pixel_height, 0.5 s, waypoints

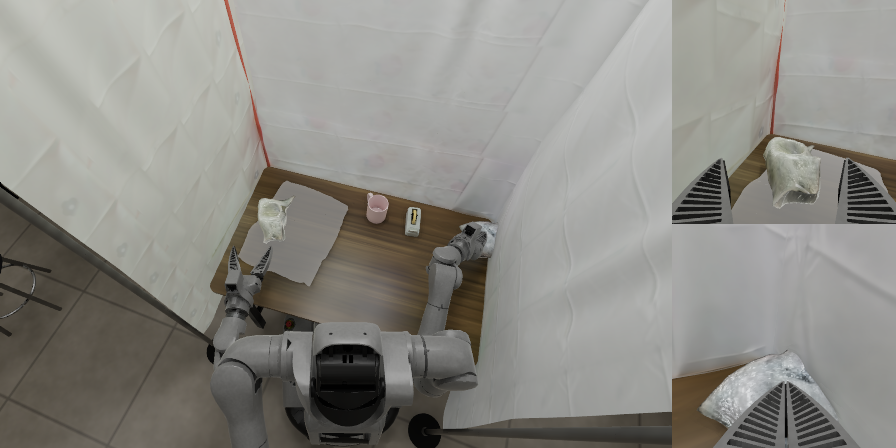R 543 1261 635, 66 52 54, 71 -21 -67, 0. L -286 1184 541, 6 21 98, 99 -11 -4, 119. Camera 1375, 0 88 48, 100 0 0

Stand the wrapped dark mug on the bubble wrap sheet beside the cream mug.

R479238113501497499500 L253249191500500500501
